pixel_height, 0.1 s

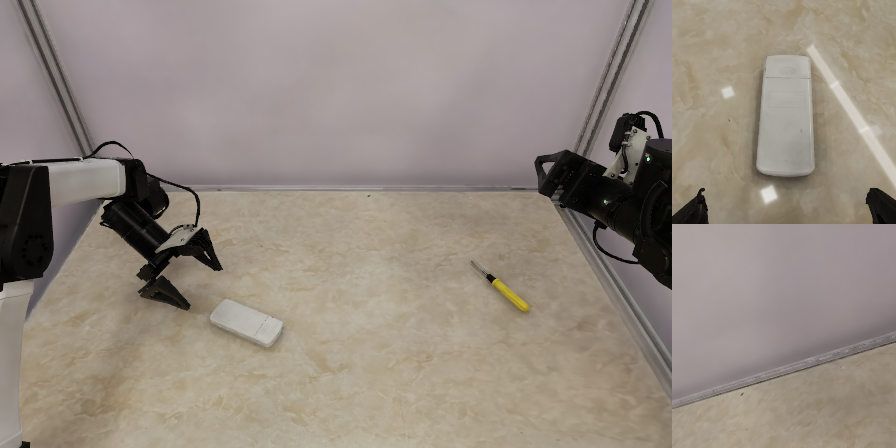R 351 387 576, -15 21 97, 90 43 5, 90. L -241 596 540, 67 69 -27, -39 1 -92, 90. Camera 670, 0 65 76, 100 0 0

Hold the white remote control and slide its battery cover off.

R566173283 L203283084495501495500
